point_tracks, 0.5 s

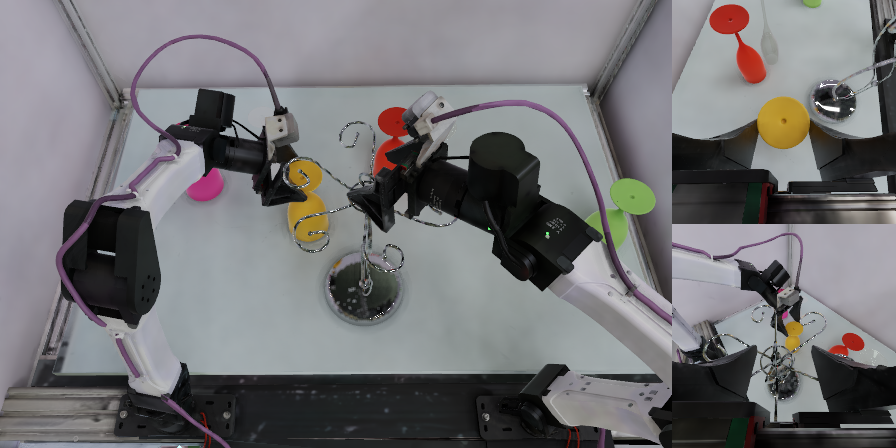R 52 -68 725, -78 -42 46, 61 -65 44, 84. L -66 -83 961, 90 11 42, 14 84 -52, 74. Camera 941, -3 -51 -86
0: (451.1, 209.8, 0.669)
1: (351.1, 198.1, 0.702)
2: (395.2, 151.8, 0.748)
10: (234.7, 168.1, 0.910)
11: (302.5, 199.1, 0.936)
12: (296.9, 157.9, 0.985)

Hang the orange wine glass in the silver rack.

0: (471.2, 181.2, 0.638)
1: (367.0, 164.8, 0.674)
2: (416.1, 120.7, 0.717)
10: (213.2, 162.9, 0.832)
11: (287.4, 181.4, 0.874)
12: (281.2, 157.0, 0.902)
